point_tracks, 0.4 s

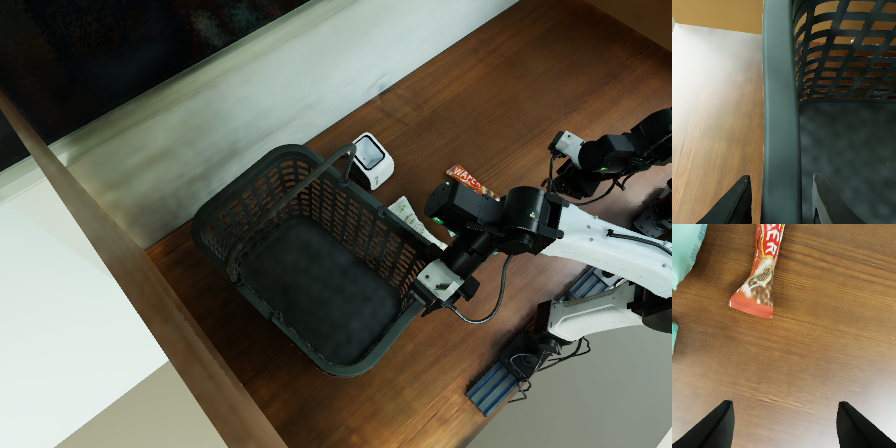R 498 -99 995, -35 14 93, 62 -70 34, 48. L 140 135 745, -53 73 44, -72 -66 22, 30. Camera 1011, -1 -45 -89
0: (606.2, 165.9, 0.883)
1: (550.6, 190.3, 0.983)
2: (564.3, 170.0, 1.006)
10: (466.4, 254.6, 0.692)
11: (408.1, 293.7, 0.750)
12: (430.8, 314.6, 0.739)

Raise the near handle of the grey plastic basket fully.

0: (606.3, 165.9, 0.883)
1: (550.7, 190.4, 0.983)
2: (564.4, 169.9, 1.006)
10: (466.3, 254.8, 0.693)
11: (409.4, 295.1, 0.751)
12: (429.6, 313.7, 0.741)
